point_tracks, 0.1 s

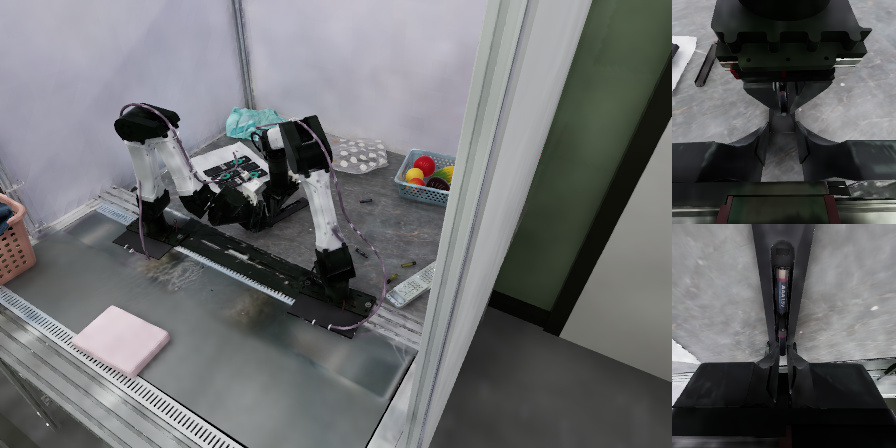R -196 -42 1412, 0 76 65, 72 46 -53, 9. L -223 -14 1407, 67 -12 73, 69 46 -56, 44. Camera 902, 0 -77 -64
0: (270.1, 179.4, 1.334)
1: (270.8, 208.7, 1.420)
2: (276.7, 212.8, 1.405)
10: (233.0, 224.3, 1.319)
11: (271.2, 224.4, 1.389)
12: (259.0, 215.1, 1.424)

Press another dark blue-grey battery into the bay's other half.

0: (269.7, 175.5, 1.331)
1: (272.2, 204.5, 1.419)
2: (276.3, 207.4, 1.409)
10: (232.9, 224.3, 1.319)
11: (267.0, 221.2, 1.401)
12: (263.1, 218.2, 1.412)
